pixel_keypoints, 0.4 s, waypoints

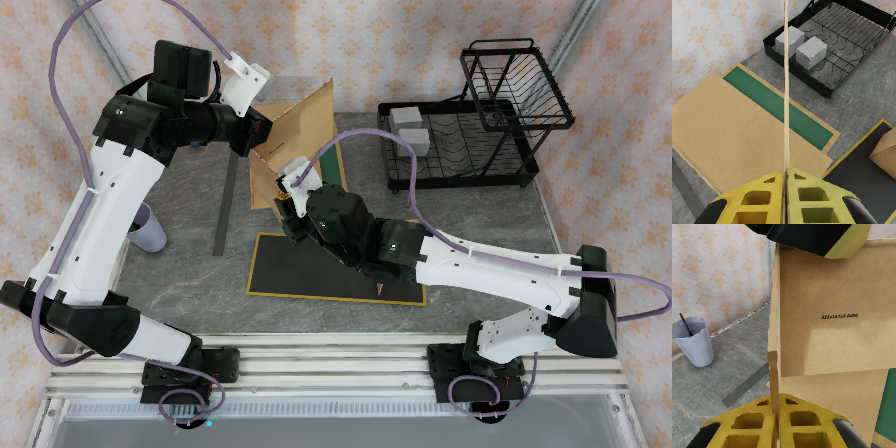R -91 -51 643, -65 -46 60, 74 -59 34, 2. L -123 -175 651, 53 -20 82, 73 59 -33, 2. Camera 854, 0 -49 -87

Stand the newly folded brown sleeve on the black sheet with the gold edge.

R492504498436469489460444505 L376349500434356502428349499
